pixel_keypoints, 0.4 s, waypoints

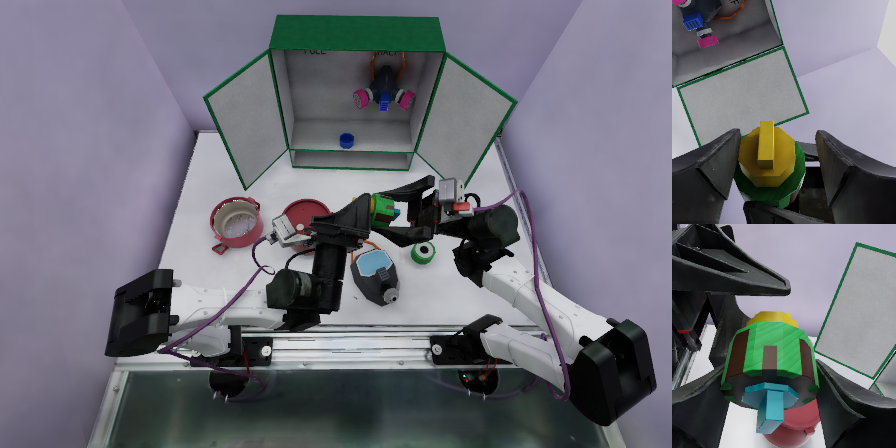R 81 -24 597, -96 -20 -20, 14 -95 26, 62. L 39 -37 576, 14 -96 25, 21 -22 -95, 63. Camera 850, 0 -49 -87

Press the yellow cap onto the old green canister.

R597498497541492505544463487 L515568508530465513518481502
